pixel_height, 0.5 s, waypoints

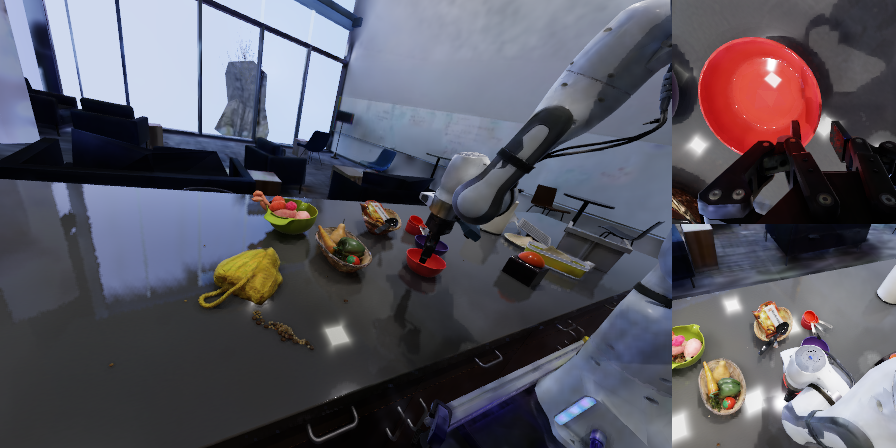R 373 347 681, 6 99 16, -42 17 -89, 30. Camera 425, 9 40 91, 98 -22 0

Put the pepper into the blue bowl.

R410237138491477500544
